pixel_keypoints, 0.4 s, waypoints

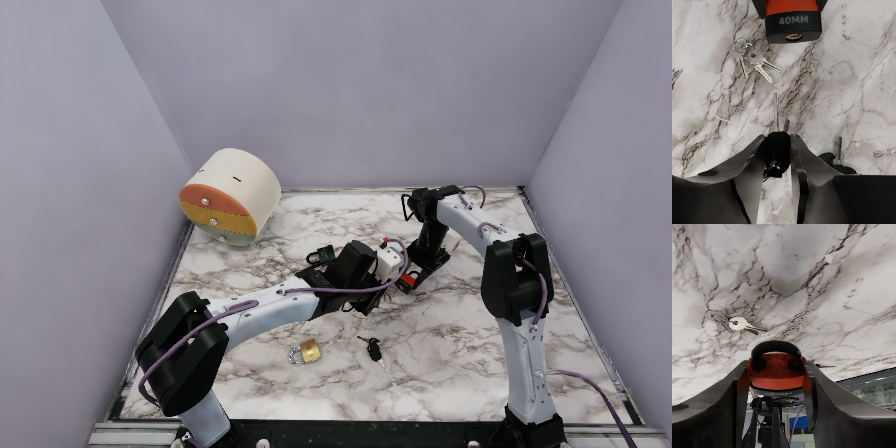R 195 143 872, -9 77 63, 68 51 -52, 43. L 90 177 806, 60 12 79, 62 54 -56, 21. Camera 824, -3 -66 -75

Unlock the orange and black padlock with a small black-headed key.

R586526490569572480574579506 L514607494546605501540596486
